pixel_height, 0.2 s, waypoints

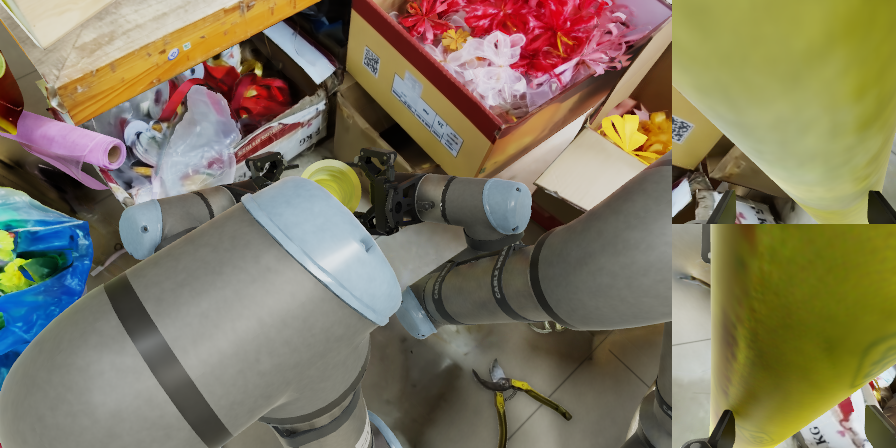R 43 783 504, -74 53 42, -7 -68 73, 87. L -43 782 497, 64 53 56, 7 68 -73, 87. Camera 1088, 3 88 48, 100 -3 0

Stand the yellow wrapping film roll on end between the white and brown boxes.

R346185311502499500499 L298187310501501501499
